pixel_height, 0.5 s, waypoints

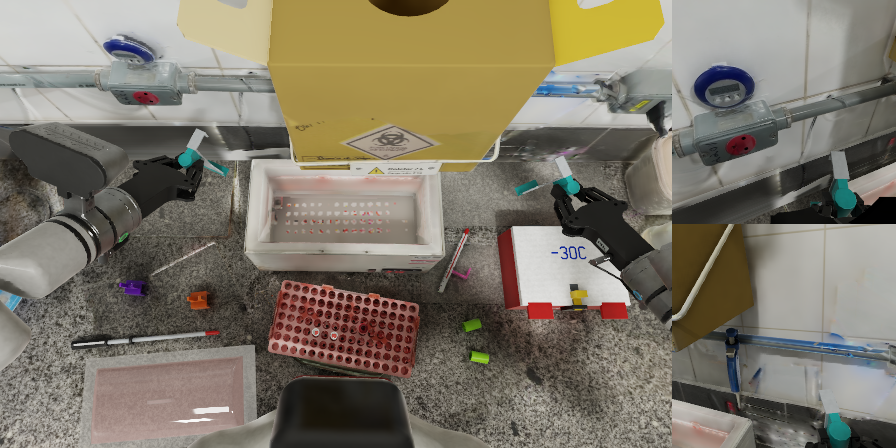R 337 571 222, -31 41 86, 94 1 33, 19. L -209 548 253, 28 65 70, 92 2 -38, 19. Camera 845, 0 96 29, 100 0 0

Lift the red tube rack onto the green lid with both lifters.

R596141299505540503481 L196128315509461498481
